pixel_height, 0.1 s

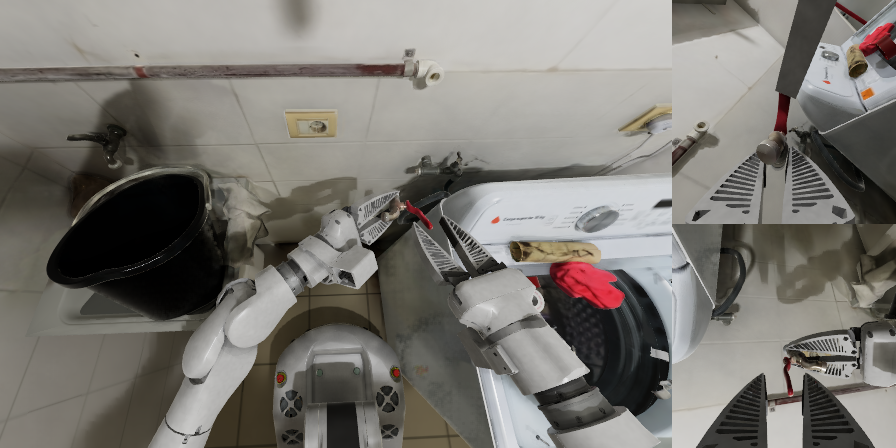R 173 379 139, -28 37 89, -96 -9 -26, 49. L 123 429 215, 75 18 64, 31 76 -57, 28. Camera 560, 1 93 36, 100 -1 0

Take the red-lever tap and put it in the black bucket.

R446238184499501499503 L393202131500500500472
